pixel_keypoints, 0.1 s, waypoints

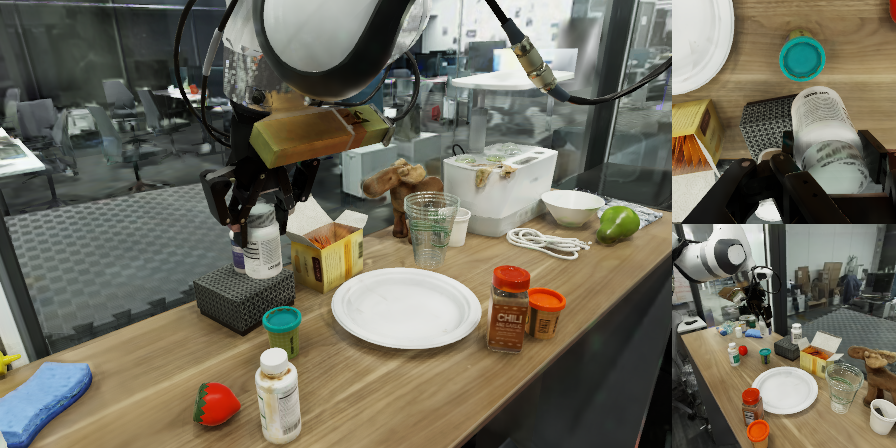R -92 9 532, -14 81 57, -77 27 -58, 47. Camera 376, -4 -93 -37

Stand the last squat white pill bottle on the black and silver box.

R406389620414508578395517625
